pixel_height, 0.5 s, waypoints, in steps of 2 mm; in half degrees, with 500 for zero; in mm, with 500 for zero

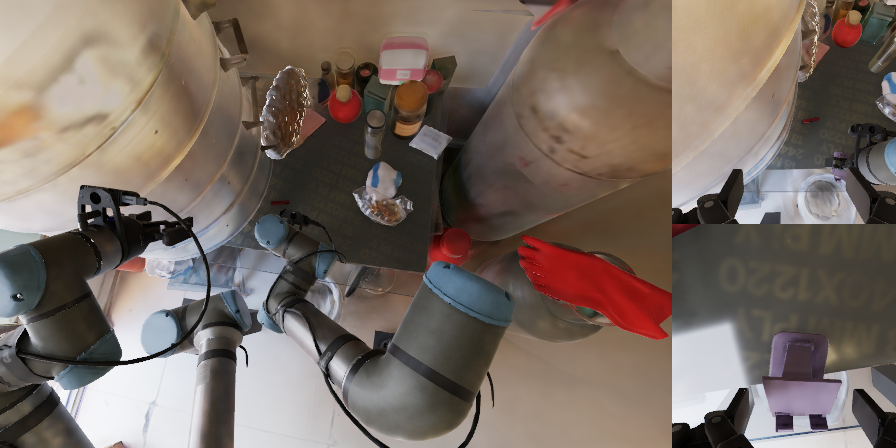R -206 1010 151, 0 100 0, 95 0 -32, 88. L -387 619 167, 8 87 49, 99 0 -16, 88. Camera 1573, -8 97 23, 100 8 0

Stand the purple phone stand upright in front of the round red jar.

R297253275500500500460
